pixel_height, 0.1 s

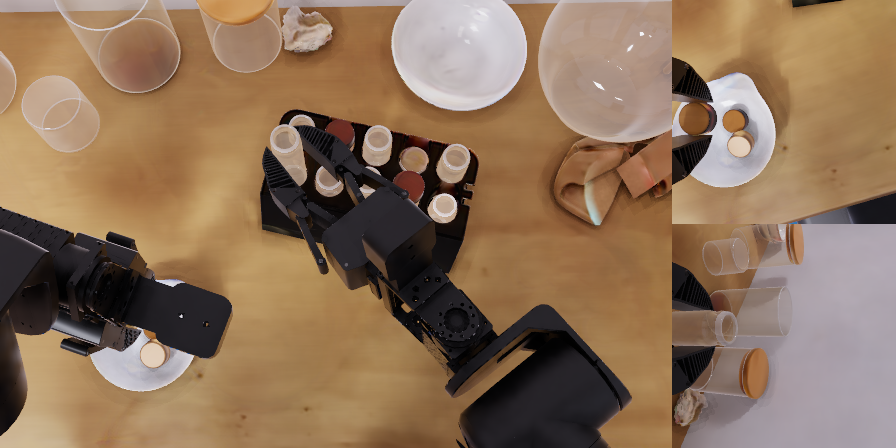R -46 707 254, -63 17 75, 77 0 64, 28. L -200 770 112, 1 100 1, -33 1 -94, 28. Camera 858, 0 97 25, 100 0 0

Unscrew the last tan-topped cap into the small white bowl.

R289151151500500500472 L119330070499501501472
